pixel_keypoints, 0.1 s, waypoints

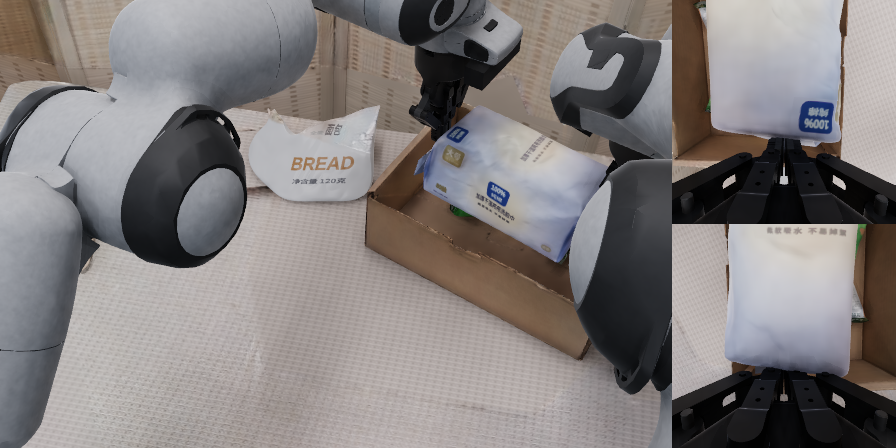R 330 -20 1035, -13 57 81, 59 -61 53, 1. L 141 -127 1121, 5 67 74, -60 62 -51, 2. Camera 991, 0 -64 -77

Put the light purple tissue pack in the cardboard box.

R793415530749508529755496527 L612292520607402519613390517
